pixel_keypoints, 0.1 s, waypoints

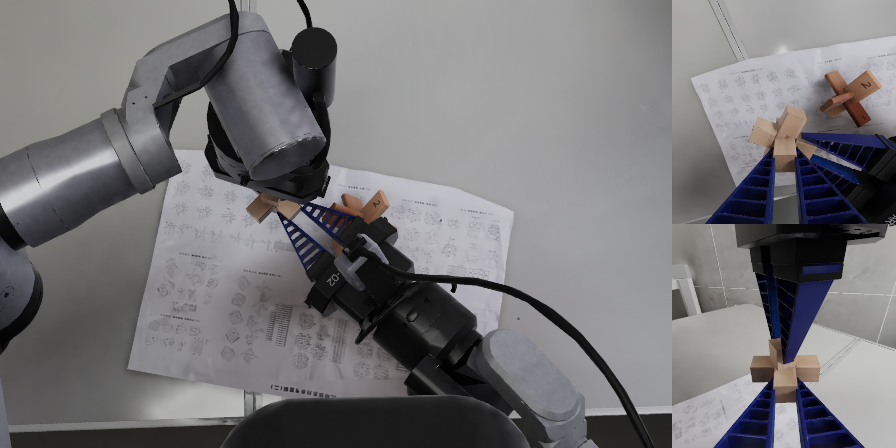R -50 -15 1031, -74 -63 22, 67 -73 15, 19. L -67 -36 1010, 1 20 98, 95 29 -6, 19. Camera 1129, 0 -20 -98

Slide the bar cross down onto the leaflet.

R537586500449490502461470499 L428403500444455501429440500
